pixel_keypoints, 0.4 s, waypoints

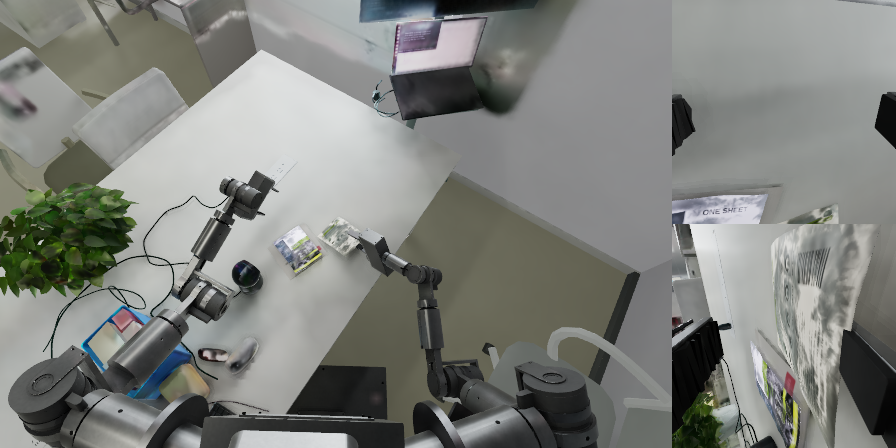R 67 56 1373, -61 -34 72, 34 71 62, 55. L -256 -84 1419, 23 10 97, 52 -86 -3, 96. Camera 1321, 1 -44 -90

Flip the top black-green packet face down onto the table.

R544549497517513488526545507 L419459500
